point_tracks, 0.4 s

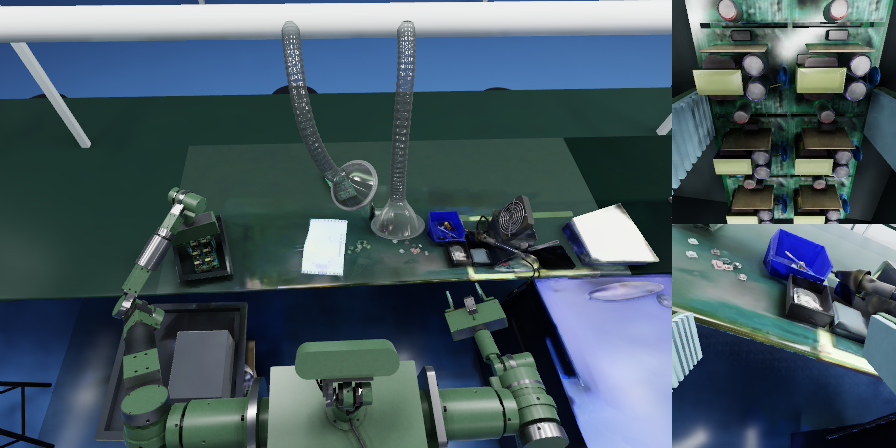R 394 212 1275, -5 -55 84, 94 -31 -15, 86. L -465 80 1426, 0 57 82, 94 -28 20, 76. Camera 1258, 1 -57 -82
0: (476.1, 321.3, 1.174)
1: (446.6, 297.3, 1.282)
2: (480.2, 287.6, 1.267)
10: (192.1, 227.9, 1.327)
11: (215.8, 243.2, 1.436)
12: (187.9, 251.3, 1.417)

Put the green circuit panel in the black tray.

10: (192.1, 227.8, 1.327)
11: (217.1, 242.7, 1.437)
12: (186.4, 251.6, 1.416)
